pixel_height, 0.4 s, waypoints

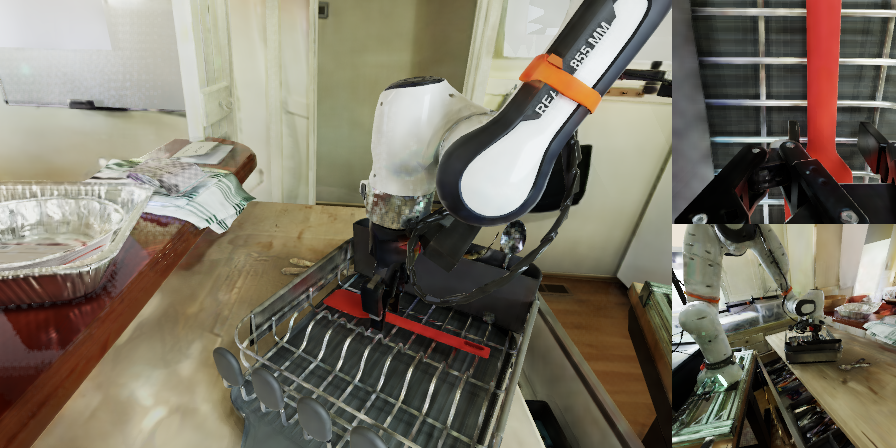R 92 391 481, 0 100 1, -54 1 -84, 44. Camera 456, 2 44 90, 100 -4 0

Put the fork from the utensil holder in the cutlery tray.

R406256168495499490499
